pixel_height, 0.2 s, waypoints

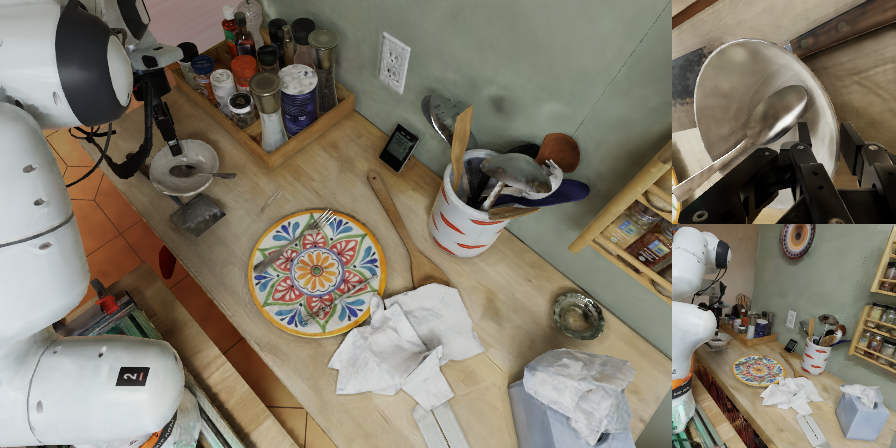R -341 778 619, 20 85 -48, -36 52 77, 28. Camera 824, 1 87 49, 100 -1 0

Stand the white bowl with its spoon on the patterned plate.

R177148039501499499500
